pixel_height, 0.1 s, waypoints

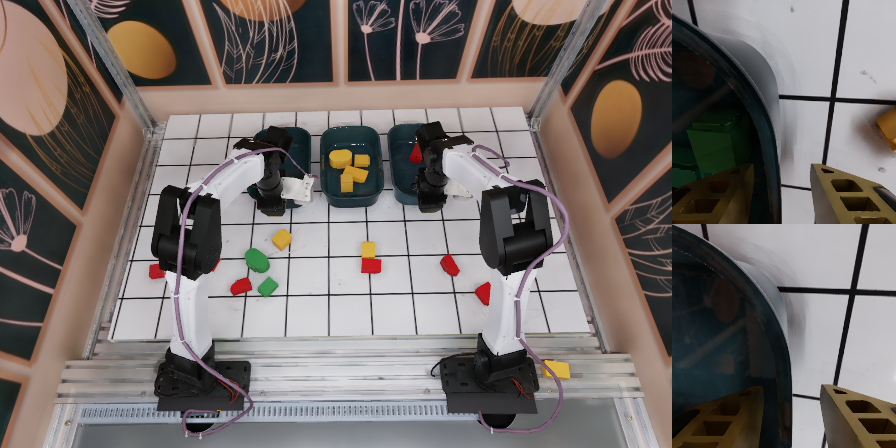R 206 900 584, -1 98 18, 3 18 -98, 32. L -173 899 579, 0 99 17, 0 17 -99, 31. Camera 956, -2 87 50, 100 2 0

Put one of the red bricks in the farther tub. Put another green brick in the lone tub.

R433196111498502499499 L268198118500484495501
